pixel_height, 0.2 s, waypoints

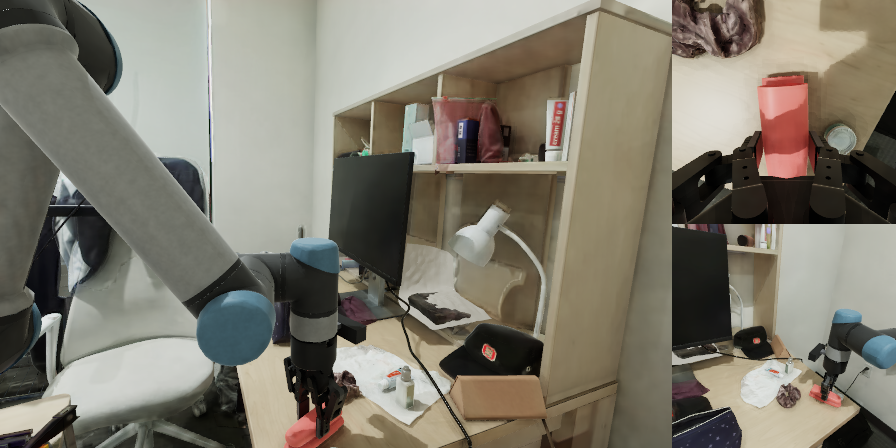R -27 404 495, 0 100 0, 70 0 -71, 40. Camera 445, 0 15 99, 100 -3 0

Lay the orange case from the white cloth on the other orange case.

R313416044500500501541
